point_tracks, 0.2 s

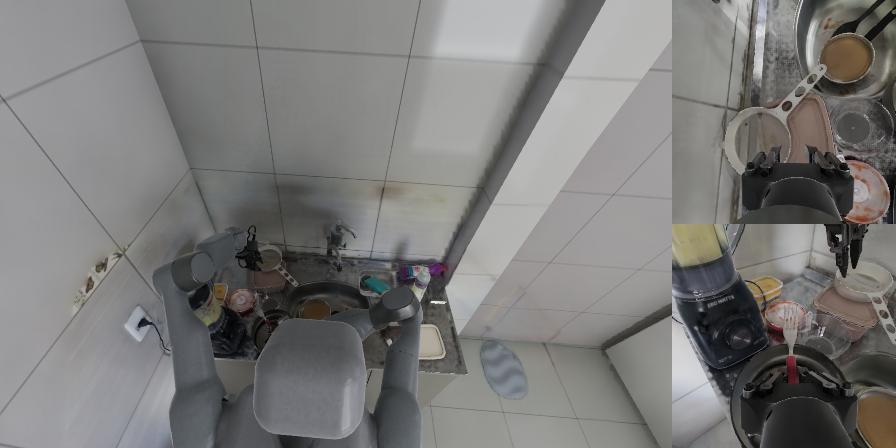R -278 421 1198, -56 10 82, 67 -53 52, 15. L -348 199 1326, 18 47 86, 0 88 -48, 38. Camera 1400, 3 -69 -72
0: (281.2, 329.7, 1.099)
1: (266.6, 326.9, 1.189)
2: (273.1, 321.0, 1.207)
10: (250.2, 257.1, 1.223)
11: (260.6, 272.6, 1.312)
12: (262.2, 260.8, 1.340)

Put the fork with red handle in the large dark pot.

0: (282.1, 331.7, 1.111)
1: (269.0, 327.6, 1.205)
2: (272.7, 324.3, 1.215)
10: (250.2, 257.0, 1.223)
11: (260.7, 272.5, 1.312)
12: (262.3, 260.8, 1.340)
